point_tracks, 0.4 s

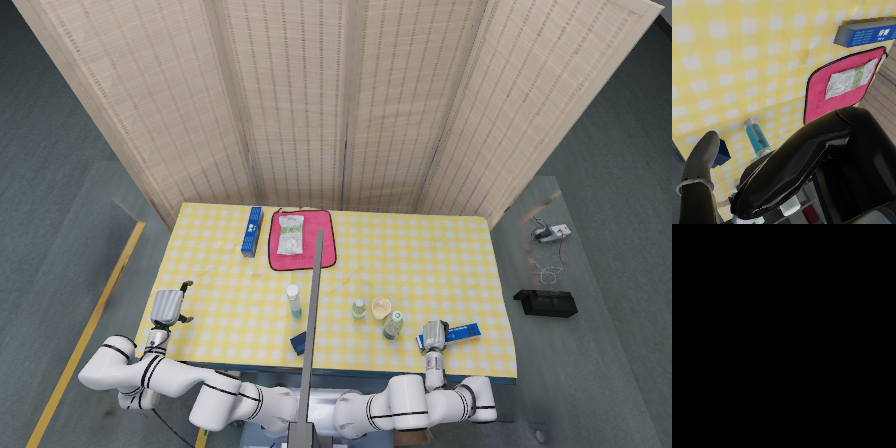R 400 432 1384, 46 38 80, -21 -83 52, 59, tips -16 90 129, -25 139 137, -30 87 92, -42 91 72, -59 88 68. L -474 252 1183, 45 5 89, -4 -100 8, 99, tips 11 66 139, 22 155 138, 32 82 94, 39 80 74, 53 87 60. Camera 1418, 3 -54 -84
0: (433.3, 332.8, 1.287)
1: (444.8, 347.6, 1.363)
2: (437.2, 327.1, 1.404)
3: (-0.016, 0.090, 0.129)
4: (-0.025, 0.139, 0.137)
5: (-0.030, 0.087, 0.092)
6: (-0.042, 0.091, 0.072)
7: (-0.059, 0.088, 0.068)
10: (157.9, 306.9, 1.075)
11: (190.4, 282.9, 1.187)
12: (190.7, 319.8, 1.178)
13: (0.011, 0.066, 0.139)
14: (0.022, 0.155, 0.138)
15: (0.032, 0.082, 0.094)
16: (0.039, 0.080, 0.074)
17: (0.053, 0.087, 0.060)

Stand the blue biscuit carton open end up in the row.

0: (432.9, 333.0, 1.289)
1: (443.6, 345.2, 1.370)
2: (438.1, 330.2, 1.400)
3: (-0.014, 0.096, 0.122)
4: (-0.025, 0.131, 0.136)
10: (157.9, 306.9, 1.075)
11: (190.4, 282.3, 1.187)
12: (190.7, 320.4, 1.178)
13: (0.011, 0.067, 0.138)
14: (0.022, 0.154, 0.139)
15: (0.032, 0.081, 0.094)
